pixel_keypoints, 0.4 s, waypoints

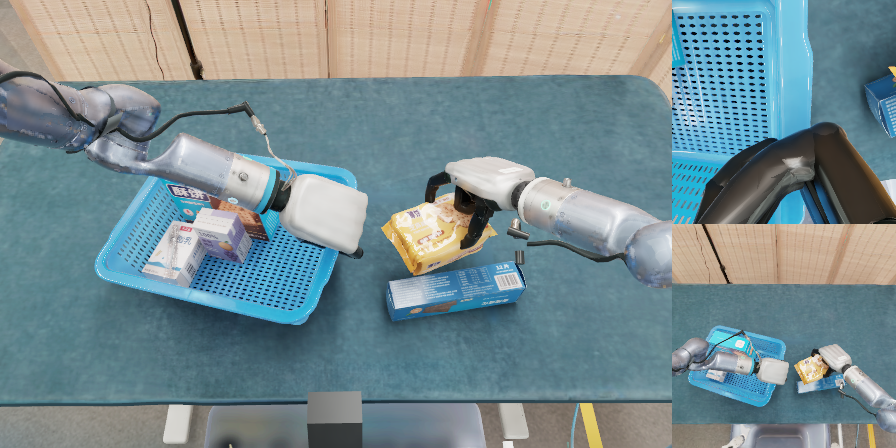R 160 2 680, -53 66 53, -40 -75 52, 68, tips -23 85 127, -34 141 136, -34 78 86, -46 79 69, -62 78 62. L -9 33 677, -8 61 79, 95 28 -12, 7, tips 15 99 104, 38 113 129, 37 79 83, 48 81 66, 63 82 57. Camera 694, -1 -57 -82

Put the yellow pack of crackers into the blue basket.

R663412482637544480596499457t500500500i500500500 L511474528503551528491544524t501500501
